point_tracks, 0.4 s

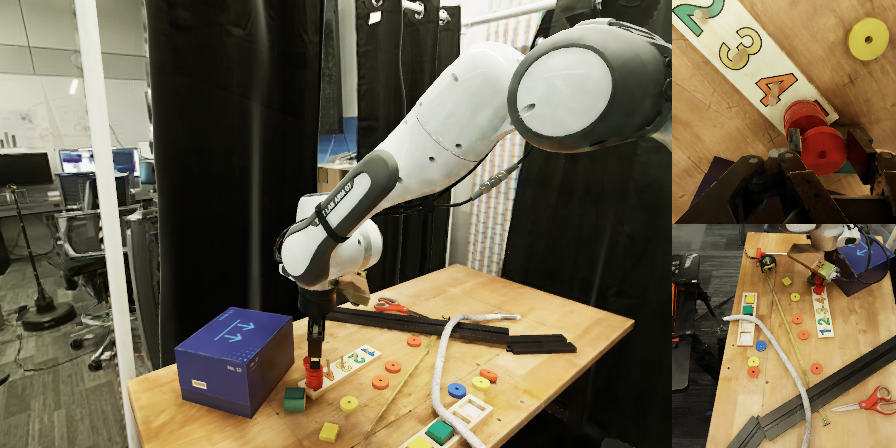R -40 278 771, -1 97 23, 0 23 -97, 35. Camera 537, -2 -97 -24
0: (316.4, 304.8, 0.743)
1: (317.2, 350.6, 0.798)
2: (316.0, 366.2, 0.745)

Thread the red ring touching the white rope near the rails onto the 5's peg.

0: (317.6, 302.7, 0.747)
1: (319.6, 349.5, 0.798)
2: (319.1, 362.1, 0.754)
